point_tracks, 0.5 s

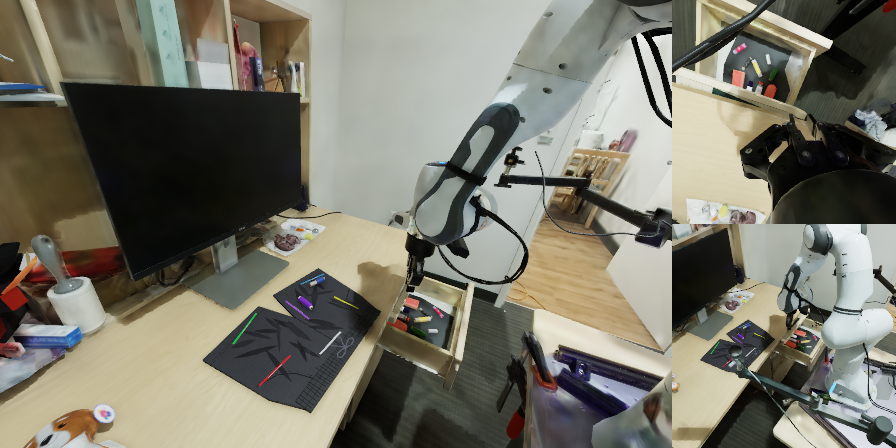R 207 169 748, -7 88 46, -18 45 -88, 28. Camera 526, 6 -89 -45
0: (419.1, 248.3, 0.693)
1: (409.4, 279.0, 0.769)
2: (410.5, 290.0, 0.727)

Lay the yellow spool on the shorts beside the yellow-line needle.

0: (439.2, 273.3, 0.794)
1: (424.1, 296.8, 0.873)
2: (430.9, 308.2, 0.832)
